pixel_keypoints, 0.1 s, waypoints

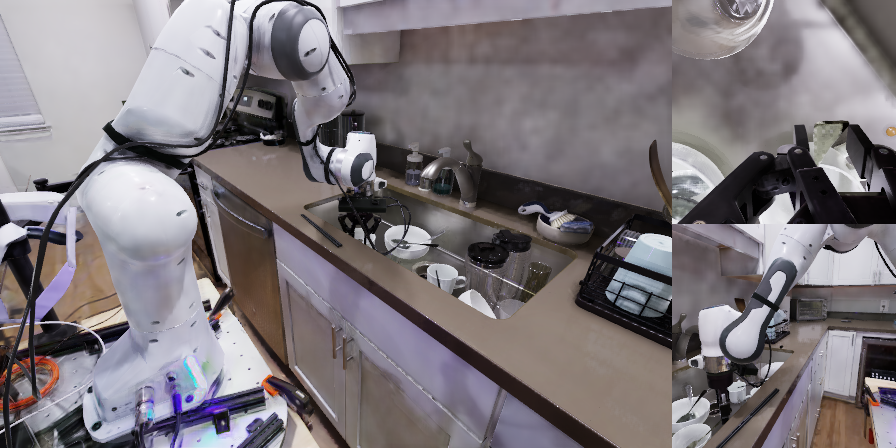R 75 53 1052, 1 89 46, -100 -2 8, 34. Camera 458, -2 -89 -46

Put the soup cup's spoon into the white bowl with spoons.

R524475503530526503517525502
